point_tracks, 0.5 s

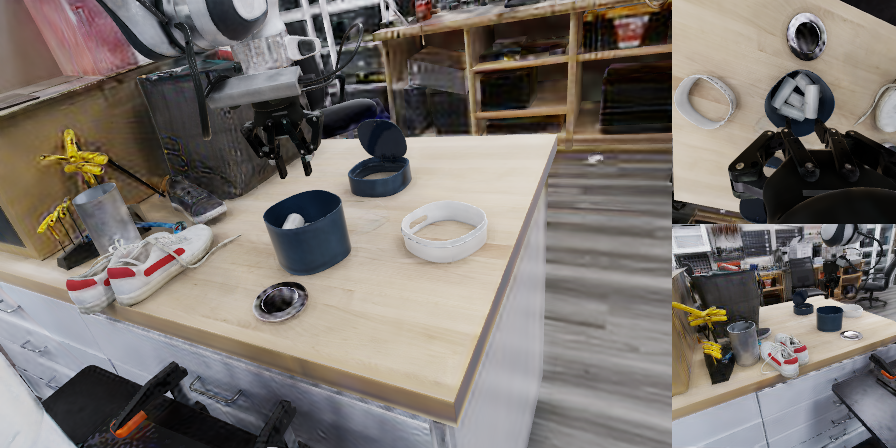R -70 -91 769, 22 85 48, -96 9 28, 41. Camera 431, -21 -86 -47
0: (275.0, 100.4, 0.712)
1: (311.8, 167.9, 0.760)
2: (278.1, 172.2, 0.777)

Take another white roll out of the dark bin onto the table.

0: (275.9, 101.0, 0.717)
1: (312.3, 168.2, 0.765)
2: (278.5, 172.5, 0.782)
